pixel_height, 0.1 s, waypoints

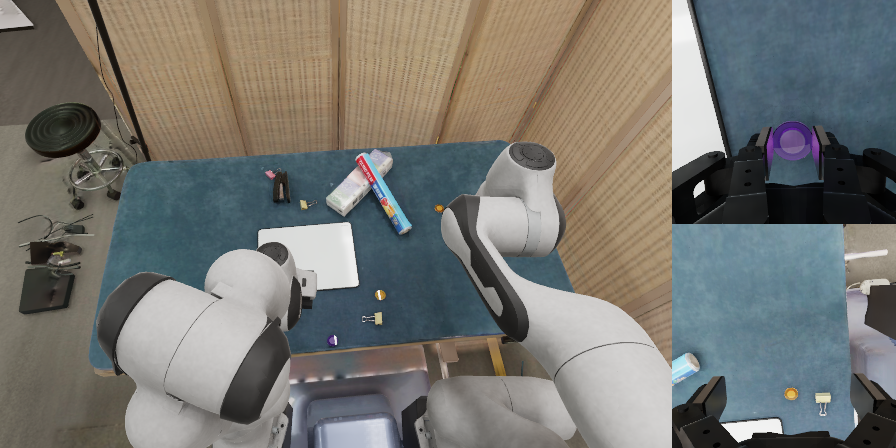R 308 811 429, 0 100 4, -1 4 -100, 85. L -125 1074 376, 0 100 1, -4 1 -100, 27. Camera 1128, 1 86 51, 100 -1 0

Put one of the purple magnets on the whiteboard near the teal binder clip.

R468246317 L286305061499500500473
